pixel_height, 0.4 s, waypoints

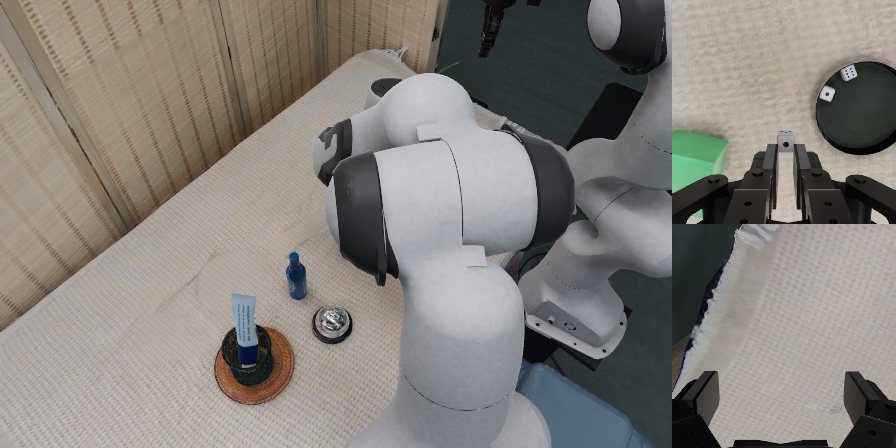R 346 720 999, -1 100 0, -23 0 -97, 72. L 93 885 662, -1 100 3, -74 1 -68, 9. Camera 986, 0 83 56, 100 -1 0

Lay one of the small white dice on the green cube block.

R485043266500500500501 L395172098497498500491
